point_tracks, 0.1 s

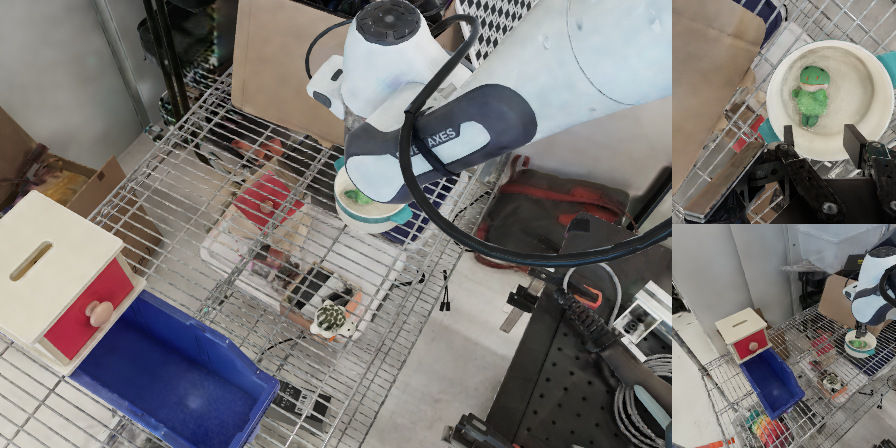R 42 -86 944, -4 37 93, 19 91 -36, 49. Camera 847, 0 -54 -84
0: (369.5, 130.3, 0.832)
1: (358.3, 150.6, 0.956)
2: (367.1, 188.8, 0.931)

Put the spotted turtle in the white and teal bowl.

0: (371.1, 150.9, 0.792)
1: (363.4, 170.3, 0.917)
2: (367.2, 215.0, 0.886)
